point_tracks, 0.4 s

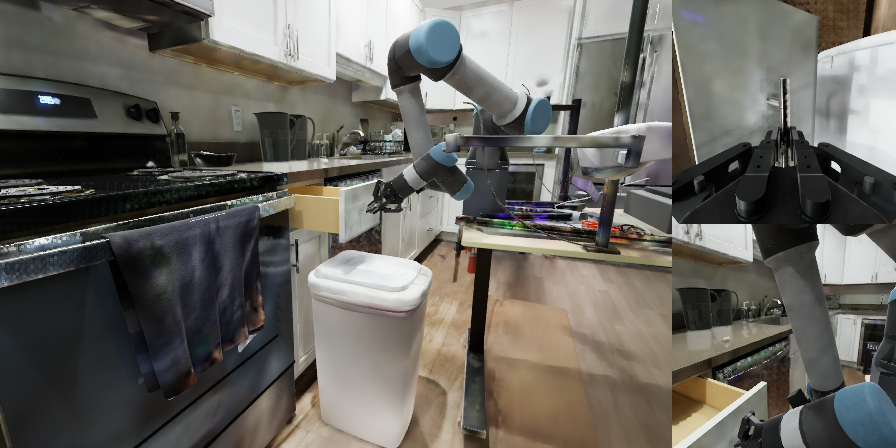R 127 -55 1139, -68 52 52, 55 83 -11, 11. Camera 87, -1 -97 -23
0: (401.8, 186.9, 1.076)
1: (371.2, 203.7, 1.141)
2: (376.5, 211.4, 1.137)

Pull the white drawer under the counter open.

0: (405.8, 184.1, 1.067)
1: (372.8, 198.4, 1.132)
2: (381.5, 211.4, 1.126)
